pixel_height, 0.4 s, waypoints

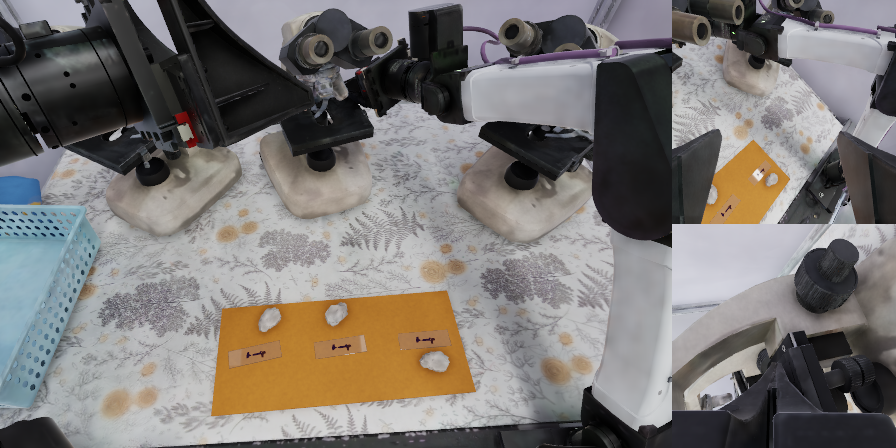R 11 381 592, -54 37 76, 36 91 -19, 0. L -58 173 261, 77 10 63, 59 -49 -64, 87. Camera 571, -1 79 61, 100 1 0

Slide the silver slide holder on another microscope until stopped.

R337095181494493499500 L263092398500500500501
